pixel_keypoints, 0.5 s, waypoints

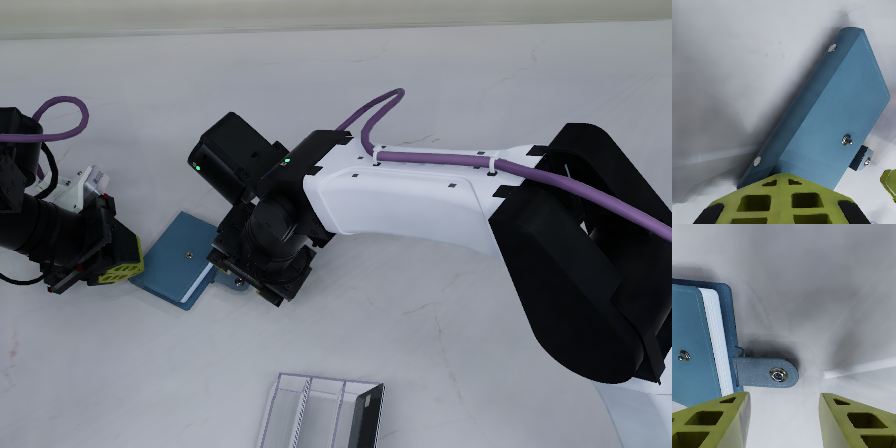R -100 58 787, -33 39 86, 82 57 6, 36. L -228 46 806, 57 32 75, 77 -53 -36, 0. Camera 710, 0 -58 -82

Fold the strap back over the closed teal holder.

R432521522386560519428601519 L213521501312565499300578499
